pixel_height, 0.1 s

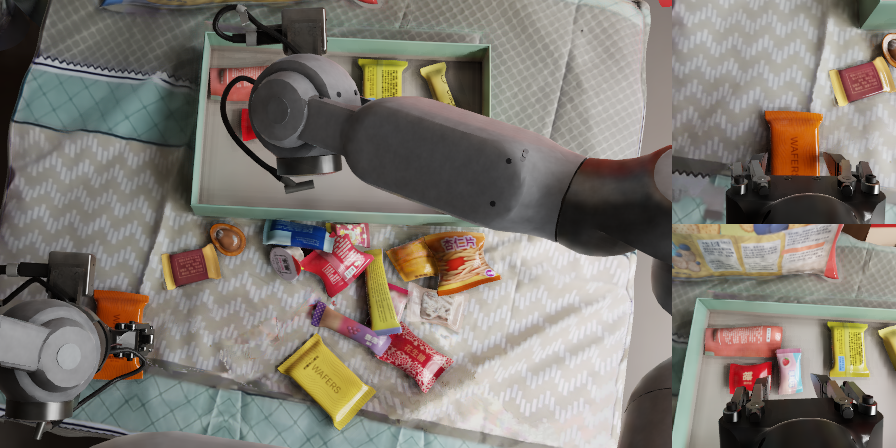R -32 1080 392, -2 94 34, 100 0 6, 45. L -260 1155 135, 0 98 17, 100 0 -5, 63. Camera 1170, 0 97 23, 100 0 0

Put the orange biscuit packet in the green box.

R309104093501500500501 L117334015500500500498
